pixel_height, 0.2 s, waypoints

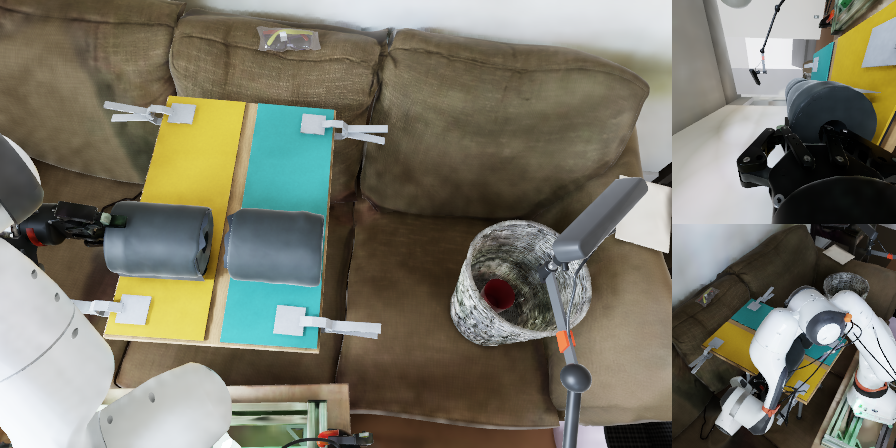R -328 780 353, 100 1 -3, -1 100 0, 47. Camera 1413, 6 90 43, 100 -6 0

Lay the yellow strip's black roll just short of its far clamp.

R125227641500500499460
